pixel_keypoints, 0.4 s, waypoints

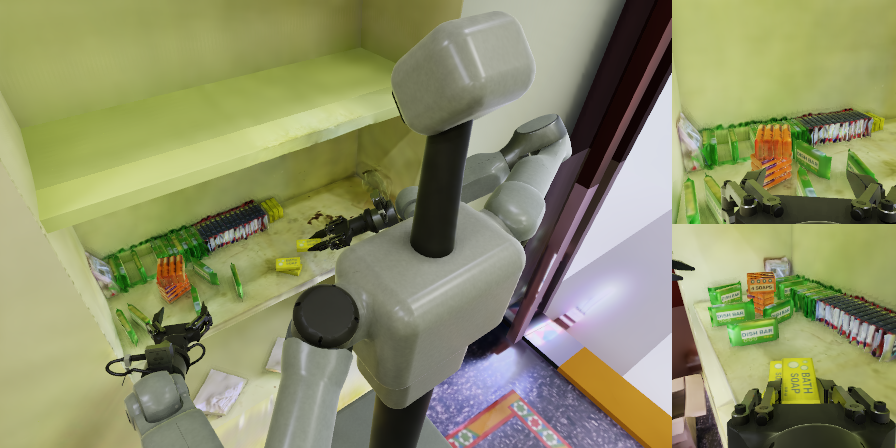R -70 57 1221, -91 37 21, -9 -66 74, 37. L -347 188 994, -18 -43 89, 98 -12 14, 89. Camera 926, 0 -75 -66

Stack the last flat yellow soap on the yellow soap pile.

R499516492461543502461536480 L341675500374617501322628499
